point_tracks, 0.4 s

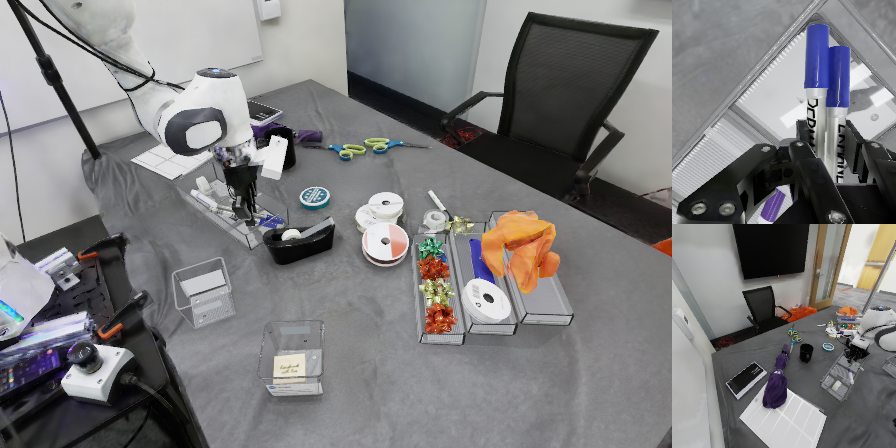R -205 -16 928, 3 75 66, -4 66 -75, 29. Camera 620, -7 -75 -66
0: (241.1, 175.7, 0.848)
1: (253.0, 210.8, 0.946)
2: (248.8, 224.0, 0.909)

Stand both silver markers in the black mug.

0: (216.6, 141.1, 0.793)
1: (235.5, 185.5, 0.879)
2: (233.5, 190.8, 0.864)
